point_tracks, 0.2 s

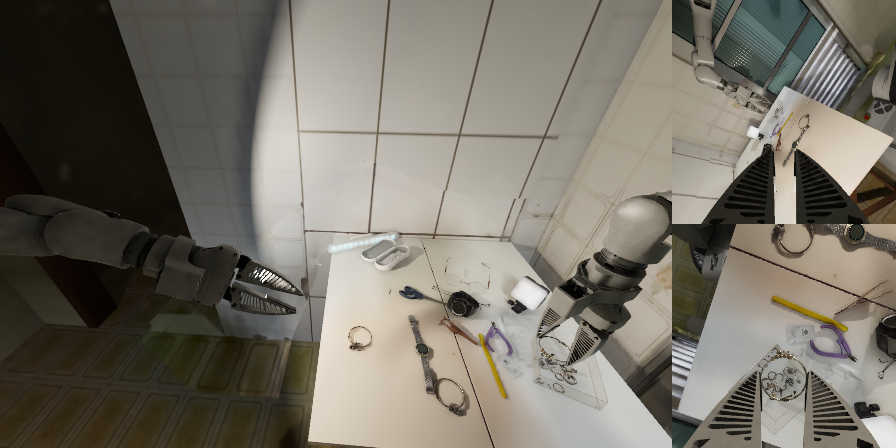R 485 268 594, 0 84 54, -29 -52 80, 59. L -80 138 495, 90 38 23, -38 92 -1, 26. Base. Camera 648, 1 -84 -54
0: (584.3, 309.8, 0.529)
1: (575.2, 363.1, 0.563)
2: (540.9, 331.2, 0.626)
10: (226.9, 278.1, 0.467)
11: (287.2, 311.4, 0.495)
12: (296.9, 288.1, 0.495)
base: (0.000, 0.000, 0.000)

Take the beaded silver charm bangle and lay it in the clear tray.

0: (596.4, 313.3, 0.537)
1: (584.2, 364.1, 0.573)
2: (552.8, 335.1, 0.631)
10: (226.9, 277.9, 0.467)
11: (287.0, 311.7, 0.494)
12: (297.1, 287.4, 0.495)
